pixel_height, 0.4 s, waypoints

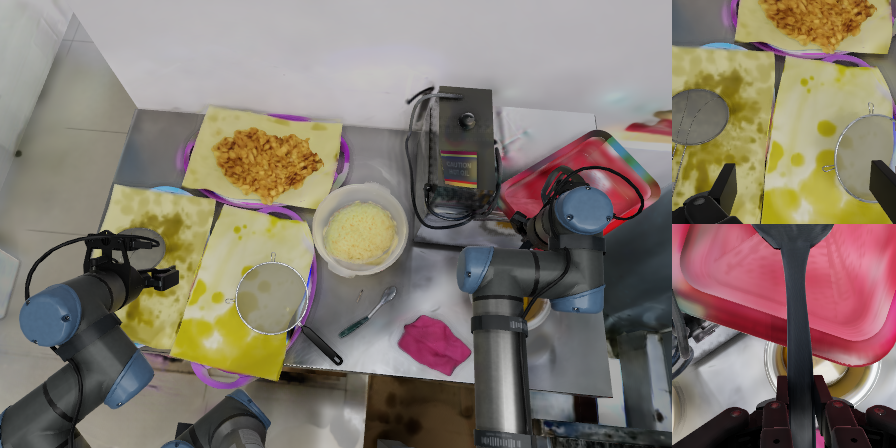R 425 935 332, 15 97 18, 77 0 -63, 19. L -370 881 254, 5 88 48, 100 -1 -8, 87. Camera 1307, 0 93 37, 100 0 0

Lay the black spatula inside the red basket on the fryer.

R574218359496488502481
